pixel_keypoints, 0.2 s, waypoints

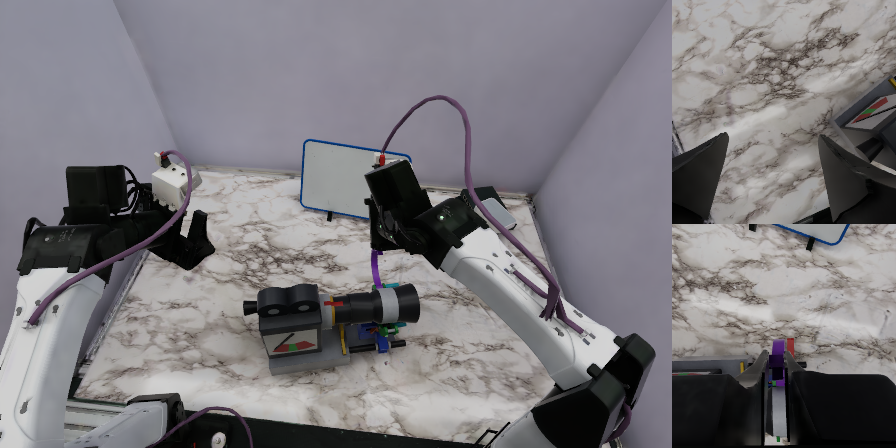R 87 20 691, -12 -12 99, 99 -9 11, 13. L -265 23 647, 38 -16 91, 86 41 -29, 81. Camera 810, 3 -63 -78

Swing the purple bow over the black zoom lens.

R572566433545546446559545446 L300539501378534502340502500
